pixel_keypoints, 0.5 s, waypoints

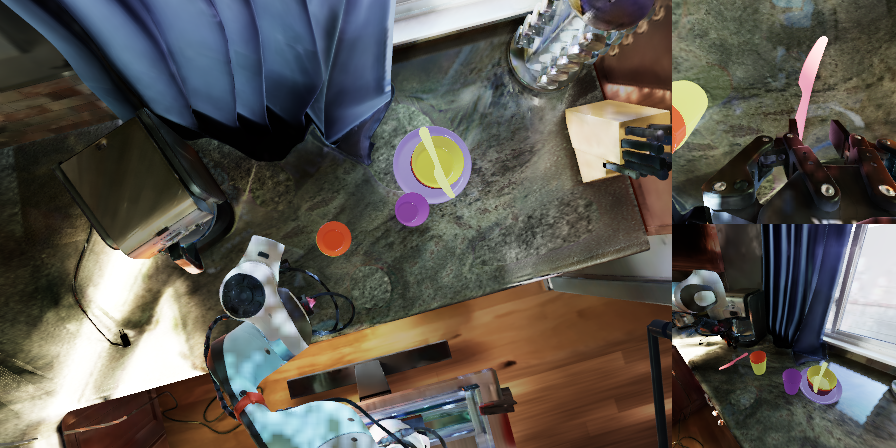R -159 110 1190, -5 -1 100, -90 43 -4, 39. Camera 1300, 0 -7 -100

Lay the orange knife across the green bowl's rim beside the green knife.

R420573540439565535417577536
